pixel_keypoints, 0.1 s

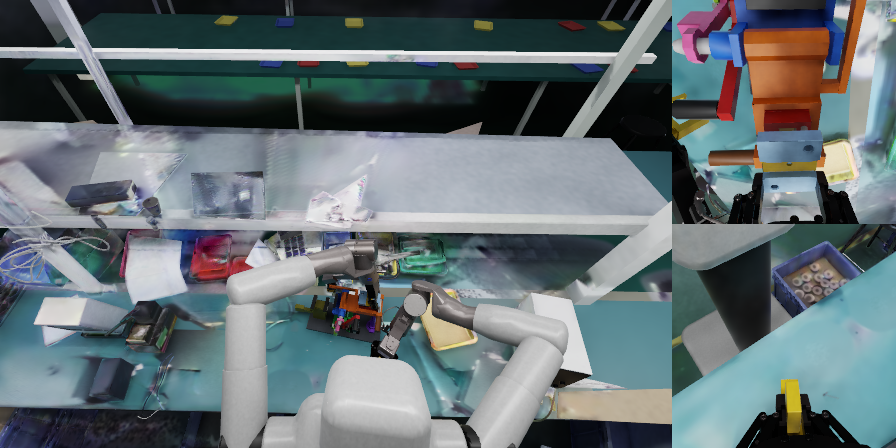R 127 450 1000, -43 87 26, -80 -49 34, 12. L 134 249 1041, 25 65 72, 17 -76 62, 48. Camera 1192, 1 -63 -77

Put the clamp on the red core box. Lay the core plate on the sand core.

R557667500542714502538708498 L534586504540609491540619517
